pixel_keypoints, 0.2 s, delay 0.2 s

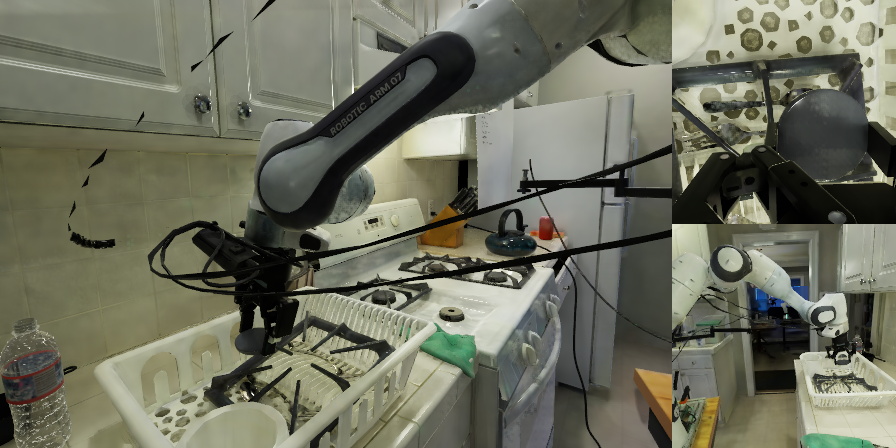R -129 188 529, -19 97 18, -69 -26 68, 67. Camera 385, -3 -99 -15

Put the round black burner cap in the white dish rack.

R390623415382747440368719392
